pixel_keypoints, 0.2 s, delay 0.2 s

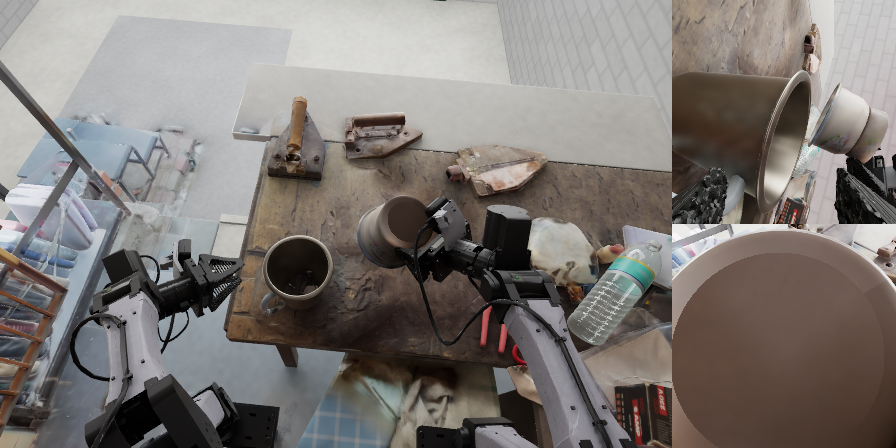R 153 28 761, -61 -25 75, 73 -55 41, 93. L -192 93 762, 75 -28 60, 28 -69 -67, 55. Camera 894, 2 -49 -87

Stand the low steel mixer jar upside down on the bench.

R620574618564582629592543612 L339609500403555502398588497
